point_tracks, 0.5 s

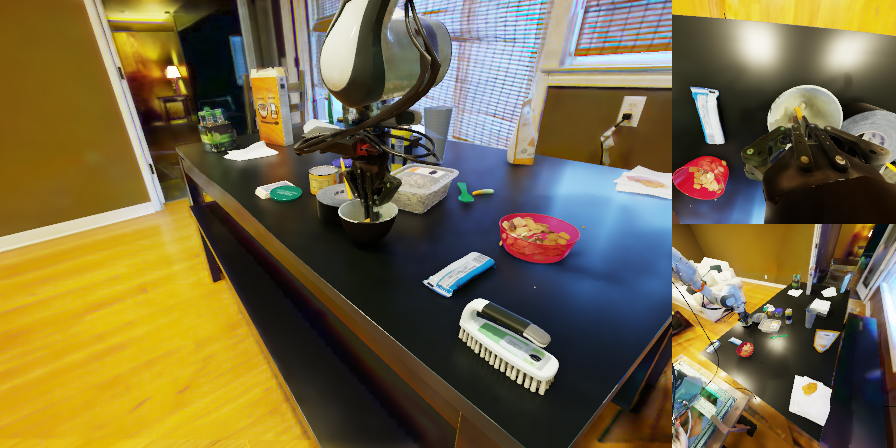R 70 -17 631, 8 89 44, -62 -30 72, 10. Camera 322, -6 -89 -44
0: (369.9, 154.0, 0.578)
1: (377.5, 217.3, 0.620)
2: (366.7, 213.0, 0.641)

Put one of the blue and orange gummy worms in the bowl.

0: (368.6, 159.2, 0.583)
1: (376.8, 222.5, 0.622)
2: (362.0, 216.2, 0.651)
